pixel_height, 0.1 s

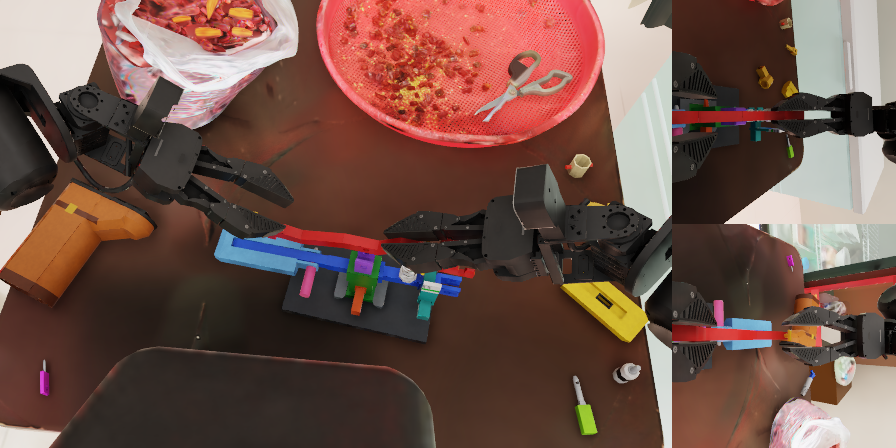R 75 635 295, -84 50 20, 23 0 97, 14. L -74 624 331, 84 50 -19, -23 2 -97, 33. Camera 819, 0 89 45, 100 0 0

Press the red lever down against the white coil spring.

R396243184500500500486 L282218188498499500501
